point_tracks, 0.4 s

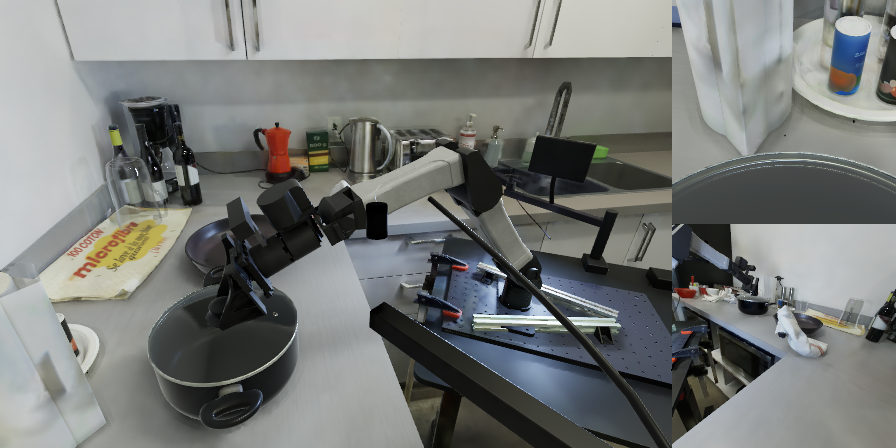R -185 142 600, -86 51 -6, -32 -43 85, 73. Camera 543, 0 -89 -45
0: (287.5, 272.1, 0.607)
1: (227.0, 328.0, 0.560)
2: (223.8, 292.6, 0.639)

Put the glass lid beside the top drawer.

0: (287.6, 272.1, 0.607)
1: (226.3, 316.7, 0.584)
2: (225.1, 302.9, 0.615)
